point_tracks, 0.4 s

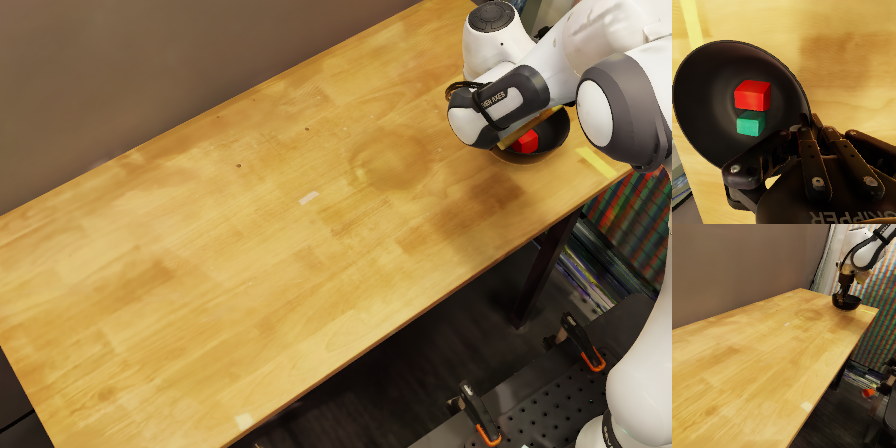R 286 -152 1446, 17 45 88, -80 59 -14, 4. Camera 1181, 0 -56 -83
0: (490.5, 103.9, 1.340)
1: (495.7, 138.0, 1.447)
2: (485.5, 145.5, 1.444)

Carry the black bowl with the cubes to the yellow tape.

0: (494.6, 98.6, 1.357)
1: (497.4, 133.8, 1.463)
2: (489.2, 139.9, 1.460)
